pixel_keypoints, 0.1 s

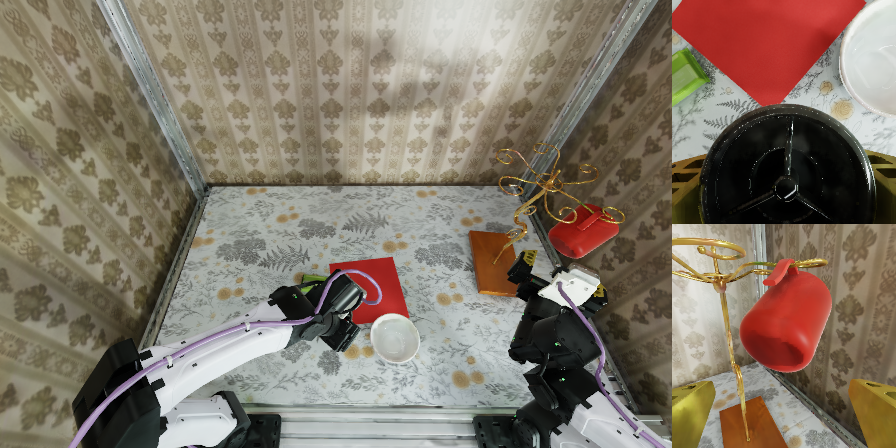R 435 84 608, 58 -70 42, 81 45 -37, 92. L 3 228 716, 26 34 90, 75 51 -41, 61. Camera 811, -1 -63 -78

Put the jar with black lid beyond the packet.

R704640500691542502756587498 L497584547521600553508585529
